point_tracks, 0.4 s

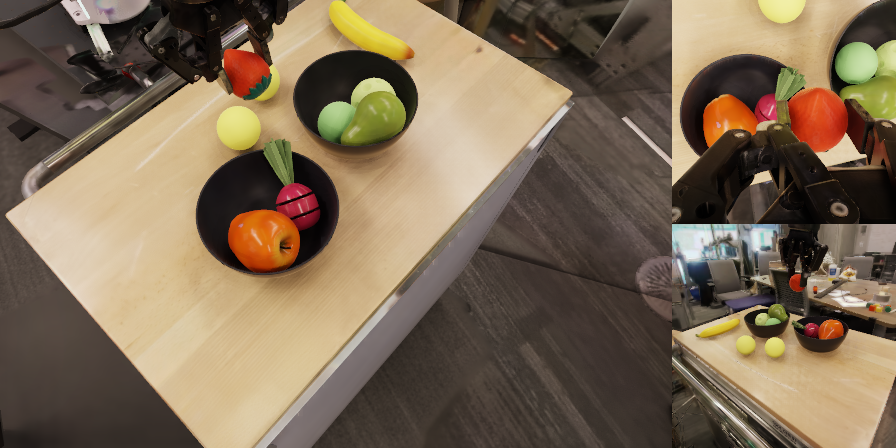R -91 -152 467, 8 36 93, 77 -62 17, 43. Camera 557, 0 -45 -89
0: (201.5, -36.6, 0.355)
1: (217.9, 87.6, 0.461)
2: (269.0, 51.5, 0.472)

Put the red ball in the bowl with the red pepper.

0: (178.5, 58.5, 0.377)
1: (217.9, 141.9, 0.488)
2: (235.0, 128.6, 0.491)
